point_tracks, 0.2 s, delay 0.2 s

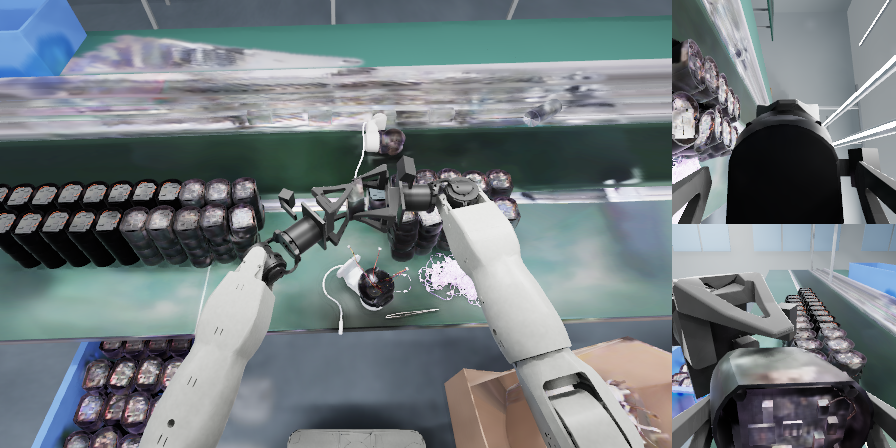R 45 -53 694, -100 1 2, 0 -84 54, 86. L 22 -43 690, 75 -56 35, -1 -54 -84, 89. Base. Head 0 58. Camera 834, -1 -54 -84
0: (415.2, 198.0, 0.692)
1: (358.5, 219.8, 0.665)
2: (356.8, 179.2, 0.722)
10: (301.3, 236.5, 0.648)
11: (347.1, 186.7, 0.644)
12: (346.1, 217.8, 0.736)
base: (0.000, 0.000, 0.000)
head: (0.000, 1.011)

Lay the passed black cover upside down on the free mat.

0: (415.2, 198.0, 0.692)
1: (358.3, 216.1, 0.670)
2: (356.9, 182.3, 0.718)
10: (305.3, 234.8, 0.650)
11: (350.7, 191.6, 0.663)
12: (349.8, 210.9, 0.720)
